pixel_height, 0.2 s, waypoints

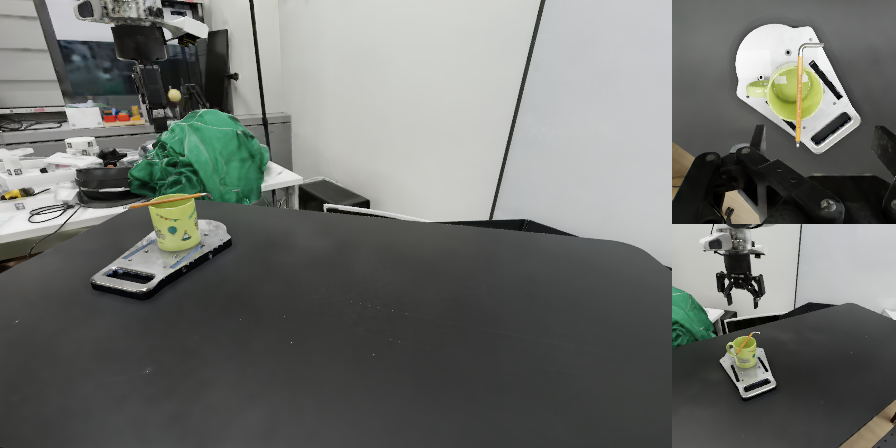R -324 114 635, 3 100 0, 53 -2 -85, 88. Camera 374, 1 43 90, 100 -2 0

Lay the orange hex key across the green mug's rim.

R159130259500500501501
